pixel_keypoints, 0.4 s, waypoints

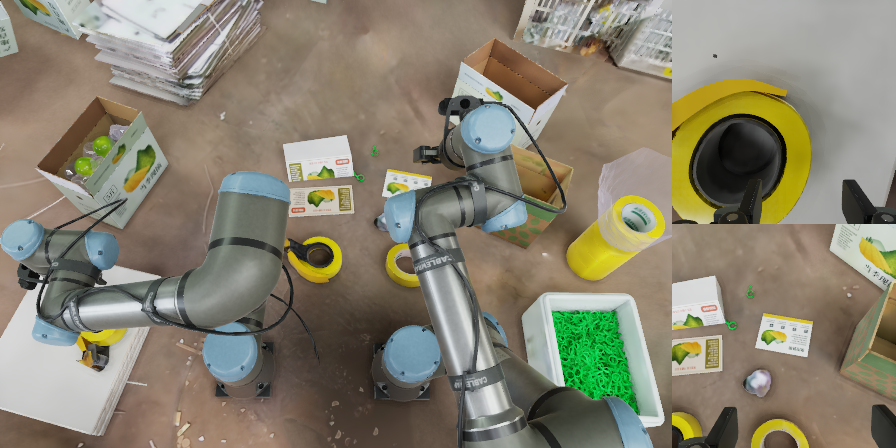R 236 -139 1027, 2 1 100, 100 1 -2, 87. L -585 171 1163, 0 46 89, 4 -89 46, 54. Camera 1269, -1 -46 -89

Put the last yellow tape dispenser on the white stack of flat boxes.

R621392500582405500633405500 L305518541330534534315565541
